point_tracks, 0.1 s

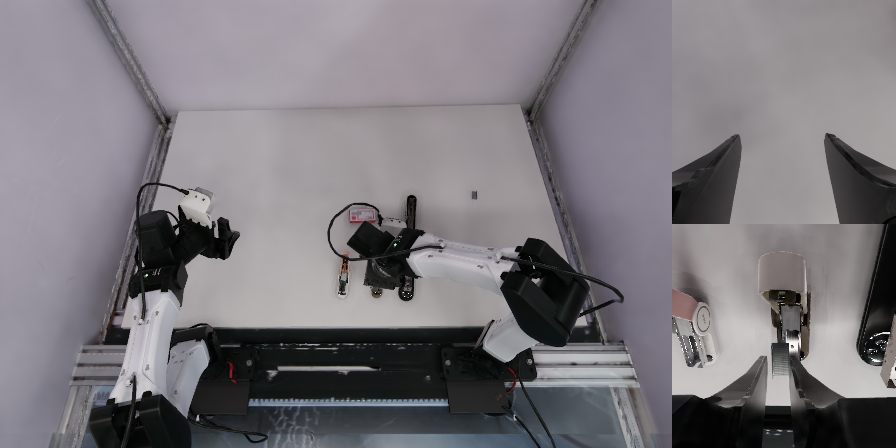R 96 135 959, -5 16 99, 99 16 3, 12. L -257 10 916, 39 -51 76, 91 35 -23, 59. Camera 957, -3 -49 -87
0: (385.1, 279.8, 0.841)
1: (369.8, 280.0, 0.959)
2: (382.9, 282.2, 0.960)
10: (186.8, 259.3, 0.825)
11: (237.2, 234.7, 0.907)
12: (207.8, 222.5, 0.925)

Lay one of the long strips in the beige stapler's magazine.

0: (388.2, 281.2, 0.848)
1: (374.2, 282.1, 0.966)
2: (385.3, 283.8, 0.967)
10: (186.8, 259.3, 0.825)
11: (237.5, 234.7, 0.907)
12: (207.5, 222.4, 0.926)
